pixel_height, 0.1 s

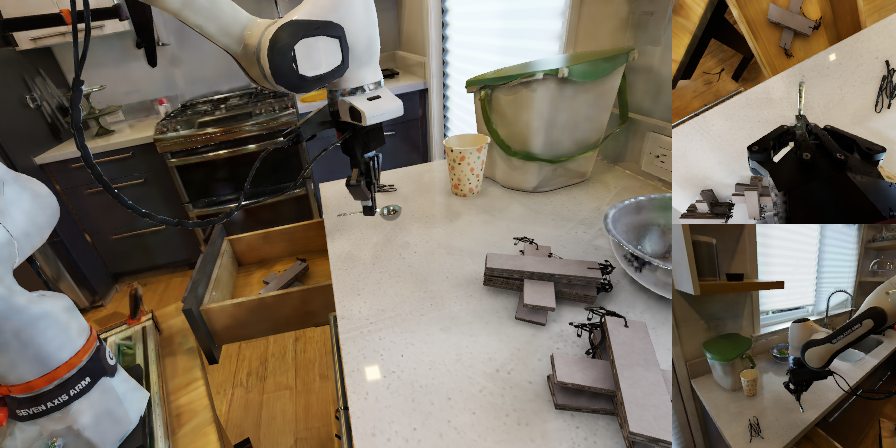R 10 309 585, -1 100 0, 36 0 93, 7. Camera 369, -8 49 87, 99 17 0

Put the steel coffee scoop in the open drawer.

R371207061500500499493
